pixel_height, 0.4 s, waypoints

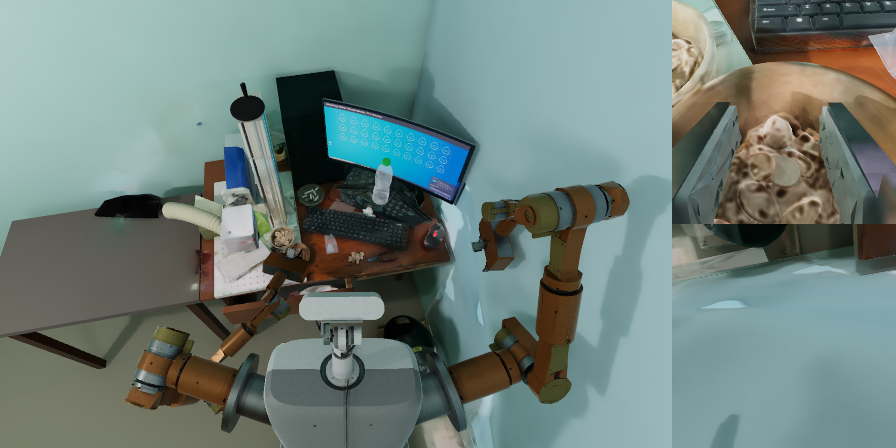R 440 1068 539, 0 100 4, 0 -4 100, 84. L -184 1311 689, 23 49 84, 96 2 -28, 25. Camera 1384, -2 85 53, 100 2 0

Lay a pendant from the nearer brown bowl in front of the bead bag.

R483256315 L297251067500499500493
